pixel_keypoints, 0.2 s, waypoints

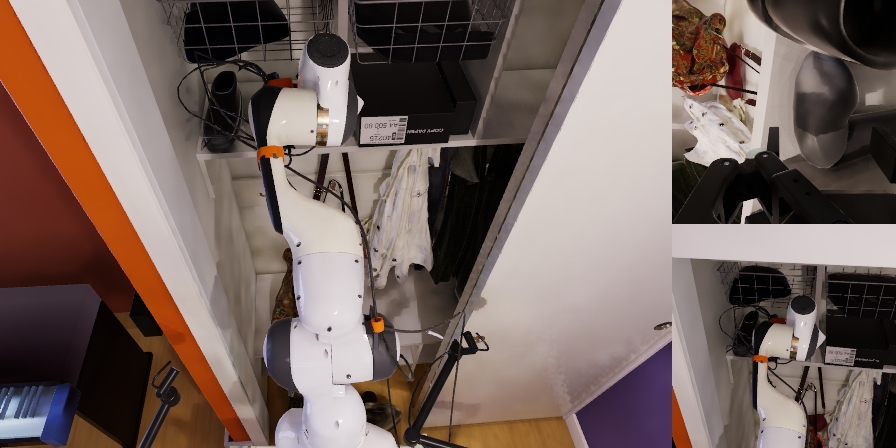R -55 -238 1059, -13 12 98, -22 -97 9, 68. Camera 1720, 0 -64 -77

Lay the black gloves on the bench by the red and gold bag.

R476329540476379537469332535
